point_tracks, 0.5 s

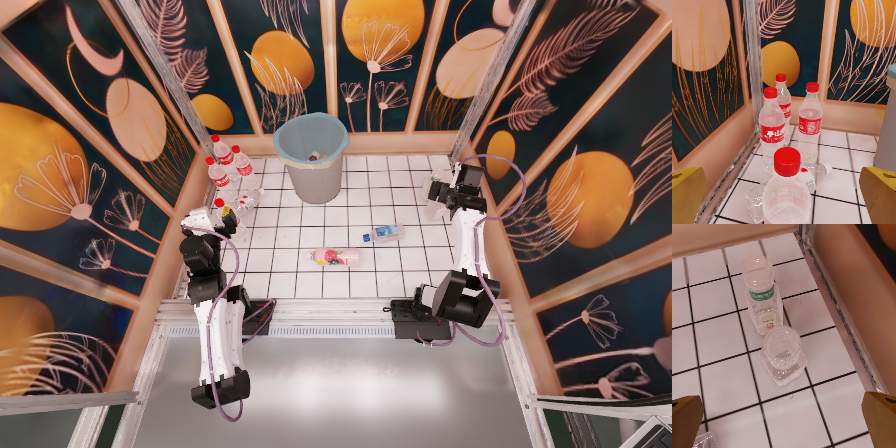R 385 -105 889, 23 -25 94, 96 23 -17, 87. L -382 -33 805, -24 -81 53, 97 -22 9, 87. Camera 954, -3 -51 -86
0: (457.5, 198.6, 0.776)
1: (434.0, 189.5, 0.898)
2: (466.8, 196.2, 0.879)
10: (210.0, 246.9, 0.741)
11: (228.4, 209.4, 0.810)
12: (192.8, 217.0, 0.800)

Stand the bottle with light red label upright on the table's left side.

0: (457.5, 198.5, 0.776)
1: (433.9, 189.4, 0.898)
2: (467.0, 196.2, 0.879)
10: (209.2, 246.8, 0.736)
11: (228.8, 209.4, 0.806)
12: (192.9, 216.7, 0.797)
